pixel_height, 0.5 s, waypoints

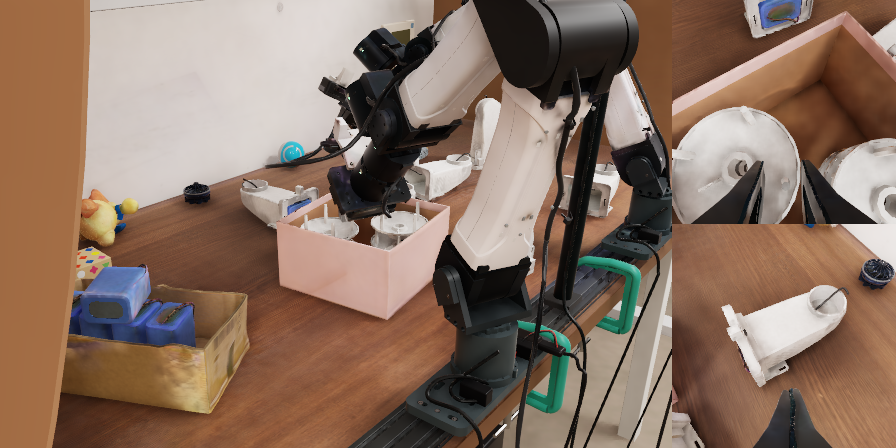R -11 353 1163, -76 60 -26, -34 -2 94, 0. L 19 375 906, -29 73 63, 91 0 41, 22. Camera 480, 0 40 92, 100 1 0

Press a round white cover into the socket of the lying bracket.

R314157119493501521500 L352213105500500500478
